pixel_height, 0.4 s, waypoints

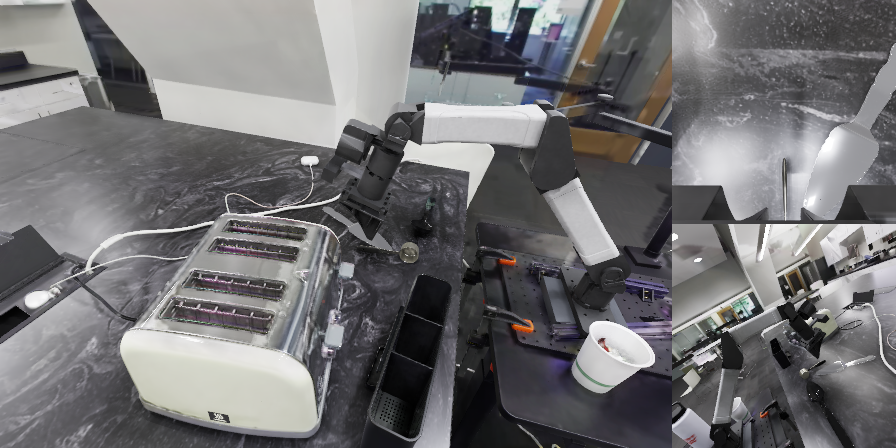R 95 433 573, -28 96 9, 32 0 95, 27. Camera 496, 2 59 81, 100 -3 0

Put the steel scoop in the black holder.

R364249013498497494499
